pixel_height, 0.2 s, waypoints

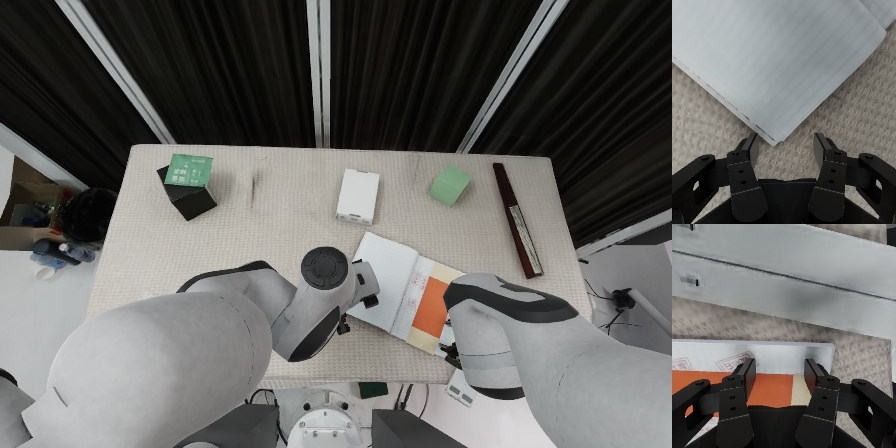R 273 841 56, -24 96 12, -38 2 -93, 45. L 16 833 114, 7 100 -4, 33 -6 -94, 50. Camera 863, 2 93 36, 100 -2 0

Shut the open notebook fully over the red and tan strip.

R450338018499500500499 L341312073496502486501
